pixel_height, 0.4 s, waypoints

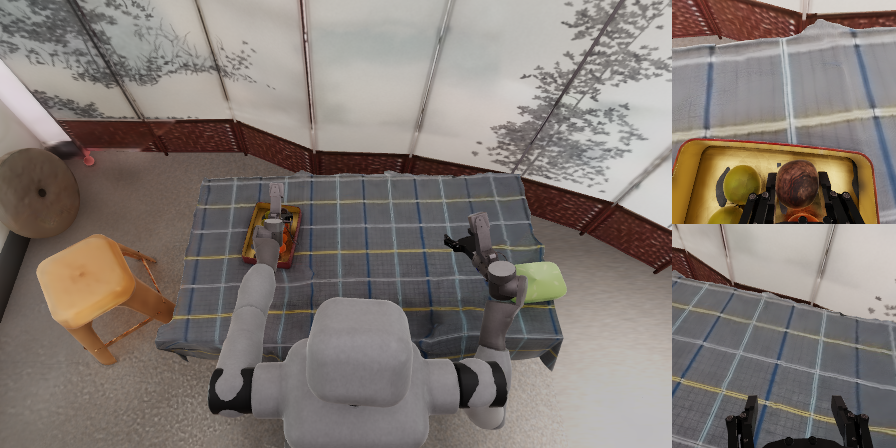R 374 1138 582, -18 57 80, 97 -4 25, 70. L -209 1357 783, 3 73 69, 100 0 -5, 37. Camera 1397, -1 88 48, 100 1 0

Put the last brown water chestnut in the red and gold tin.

L284215036500501500516
